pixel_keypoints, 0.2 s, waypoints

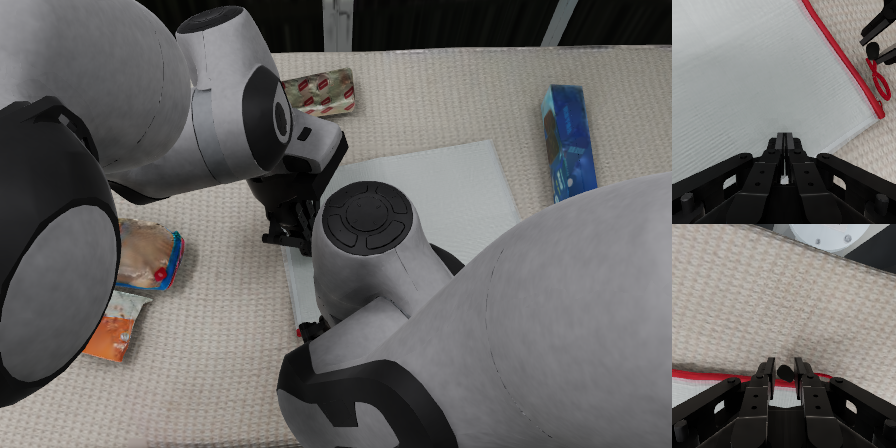R 23 135 793, 0 43 90, -95 29 -14, 18. L -36 26 864, 27 69 67, -38 72 -59, 1. Camera 824, 0 -41 -91

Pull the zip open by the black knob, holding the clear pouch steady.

R617594511608637510594648511 L445435514472542514477527511
